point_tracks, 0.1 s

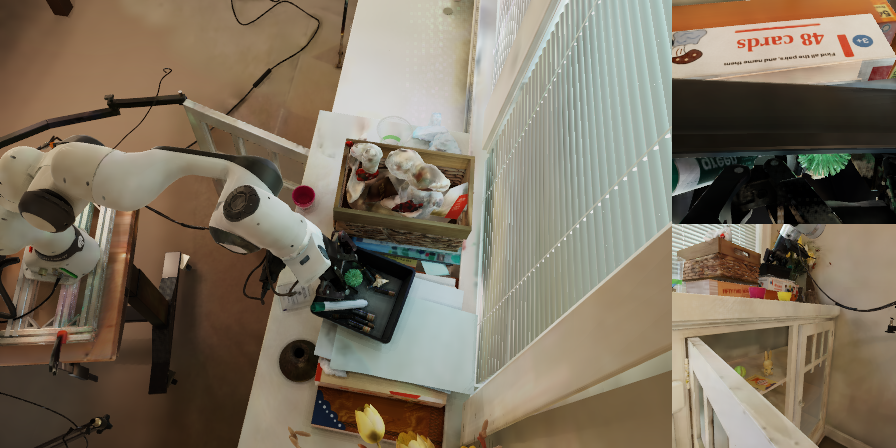R 40 115 1070, 58 44 69, 25 -90 36, 54. Camera 1150, 1 -45 -89
0: (321.0, 256.0, 0.987)
1: (350.9, 295.1, 1.056)
2: (359.1, 262.4, 1.083)

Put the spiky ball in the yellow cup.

0: (320.2, 255.8, 0.986)
1: (352.4, 285.7, 1.063)
2: (356.1, 270.5, 1.076)
